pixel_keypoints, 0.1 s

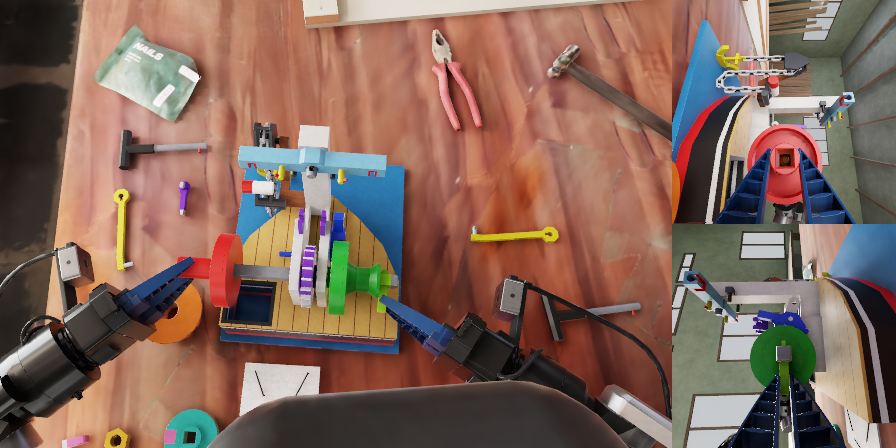R 64 98 650, -82 -52 23, 2 37 93, 9. L -182 57 667, 76 -61 21, -2 -35 -94, 26. Camera 775, 0 -37 -93

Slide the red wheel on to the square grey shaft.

R641709500554619507552625494 L274665501353565512360575490
